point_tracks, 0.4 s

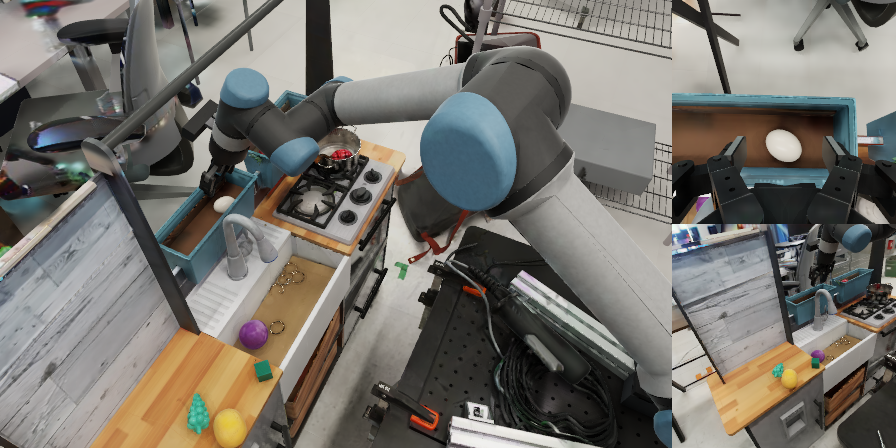R -249 -95 1072, -35 46 82, 41 -71 57, 67. Camera 975, 0 -64 -77
0: (228.9, 146.5, 0.974)
1: (207.7, 193.3, 1.047)
2: (230.1, 166.5, 1.097)

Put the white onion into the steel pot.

0: (226.3, 152.0, 0.992)
1: (210.2, 198.6, 1.067)
2: (231.0, 175.0, 1.113)
